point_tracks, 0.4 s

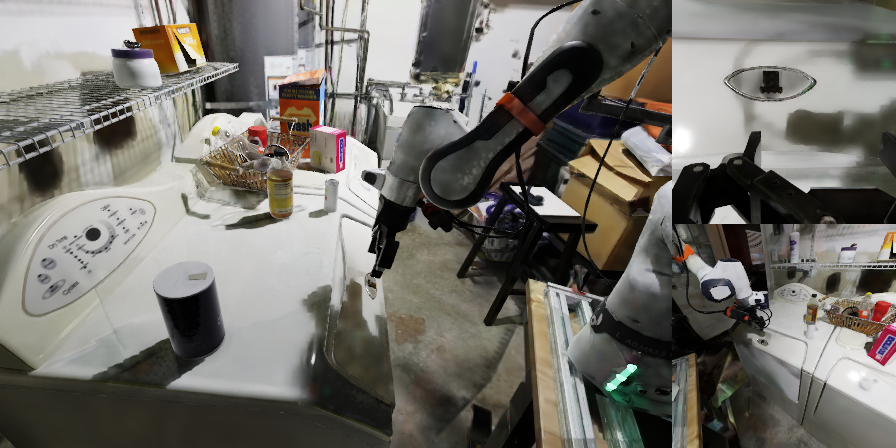R 82 91 713, -25 85 46, -2 47 -88, 84. Camera 468, 5 -85 -52
0: (391.3, 218.4, 0.658)
1: (371.4, 252.3, 0.759)
2: (375.1, 280.1, 0.668)

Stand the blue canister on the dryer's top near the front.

0: (357.9, 208.9, 0.595)
1: (319.3, 247.4, 0.671)
2: (332.1, 276.3, 0.581)
